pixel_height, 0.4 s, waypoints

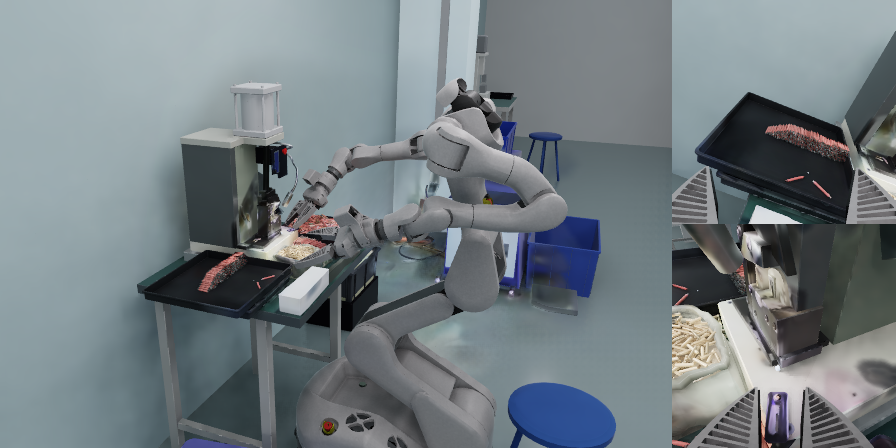R -163 758 2084, -60 60 -53, -67 -1 74, 37. L -90 645 1554, -86 38 35, 23 -33 92, 119. Camera 825, 0 34 94, 100 0 0

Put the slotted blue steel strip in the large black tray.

R293226055500500500501
